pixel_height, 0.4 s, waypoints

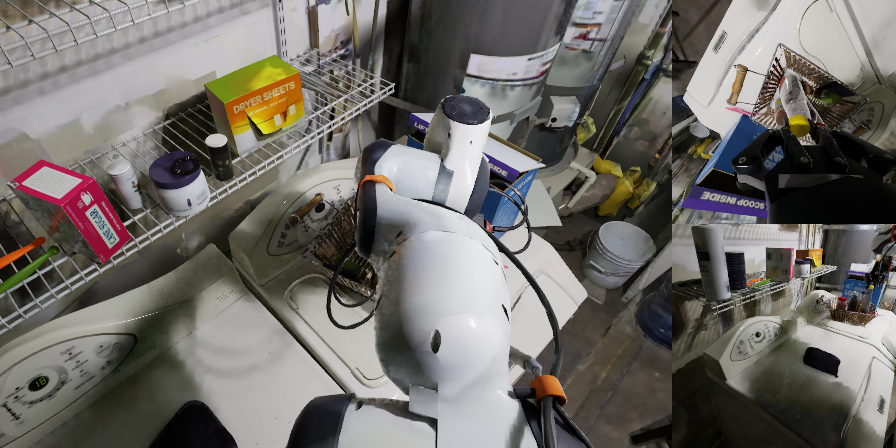R 178 667 577, 1 98 21, -100 -1 9, 36. Camera 908, 0 75 66, 100 0 0

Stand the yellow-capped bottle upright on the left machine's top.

R425193349500500500464
